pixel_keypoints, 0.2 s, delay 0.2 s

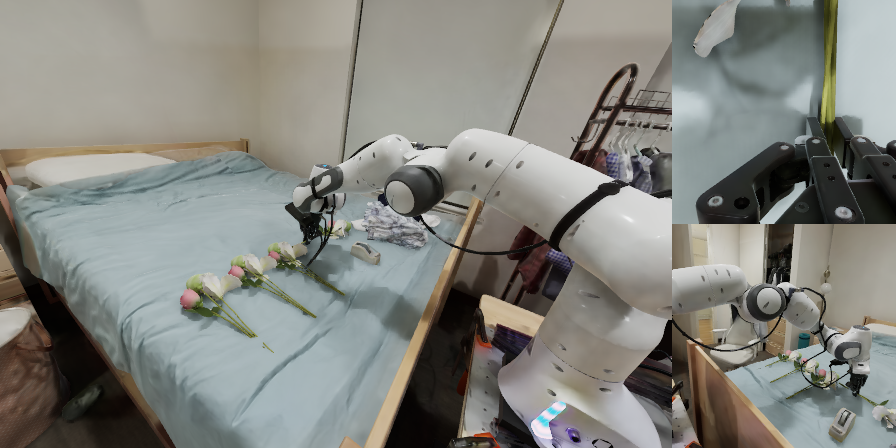R -125 72 1064, -25 80 54, -67 -54 50, 14. Camera 537, 10 -90 -42

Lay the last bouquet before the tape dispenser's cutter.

R477479484473516489471512482
